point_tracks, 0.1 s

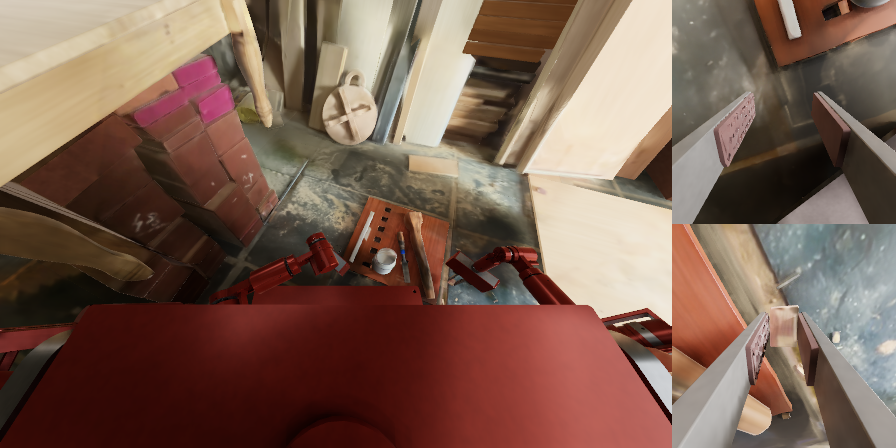R 537 260 860, 1 54 84, 67 62 -40, 21. L -9 160 784, 15 39 91, 73 58 -37, 45. Base. Camera 928, 0 -53 -85
0: (468.8, 272.6, 0.759)
1: (449.3, 277.6, 0.868)
2: (457.6, 284.3, 0.852)
10: (328.5, 255.7, 0.674)
11: (339.6, 267.6, 0.772)
12: (328.2, 257.4, 0.796)
base: (0.000, 0.000, 0.000)

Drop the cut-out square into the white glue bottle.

0: (462.3, 266.4, 0.761)
1: (445.5, 274.1, 0.866)
2: (449.6, 277.3, 0.858)
10: (328.6, 255.7, 0.675)
11: (339.6, 267.7, 0.772)
12: (328.2, 257.4, 0.796)
base: (0.000, 0.000, -0.002)
